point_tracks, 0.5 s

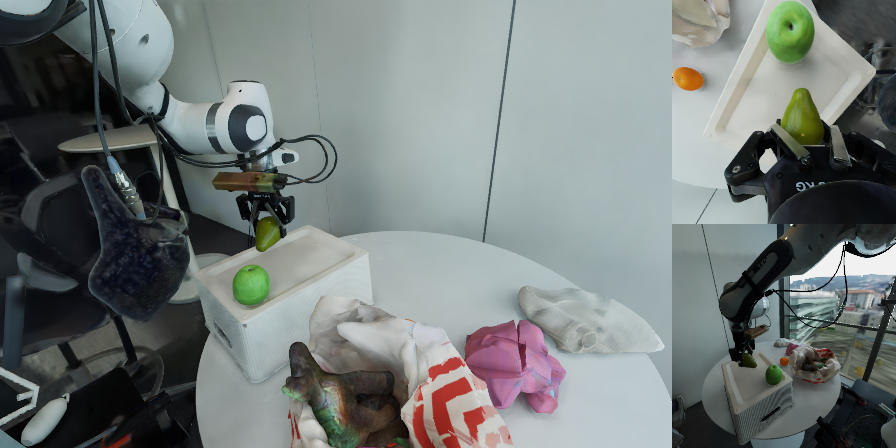R -164 24 818, 6 91 42, -96 -6 27, 67. Camera 596, -8 -90 -43
0: (263.1, 187.6, 0.768)
1: (286.3, 234.7, 0.806)
2: (254.9, 232.2, 0.830)

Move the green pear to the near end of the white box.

0: (231.7, 203.3, 0.721)
1: (251.3, 251.3, 0.766)
2: (234.4, 249.5, 0.780)
